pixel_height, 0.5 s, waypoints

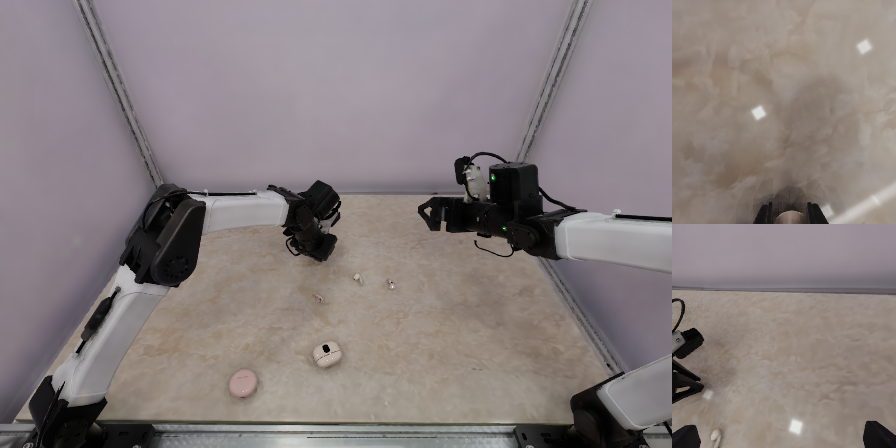R 223 438 574, -42 44 80, 91 25 34, 89. L -43 619 620, 20 91 36, 87 1 -49, 17. Camera 642, -1 64 77, 100 1 0

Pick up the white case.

R441210204 L327248051508553493497
